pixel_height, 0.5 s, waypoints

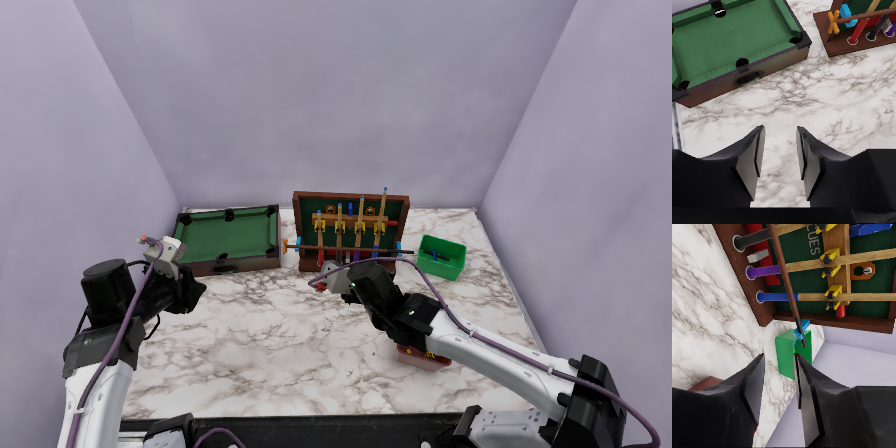R 97 627 418, -17 51 84, 29 -79 54, 32. L -313 597 372, 26 43 86, 96 0 -29, 31. Camera 840, 1 73 68, 100 -1 0

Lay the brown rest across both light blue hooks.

R374277219500499503501 L194284243501501500501
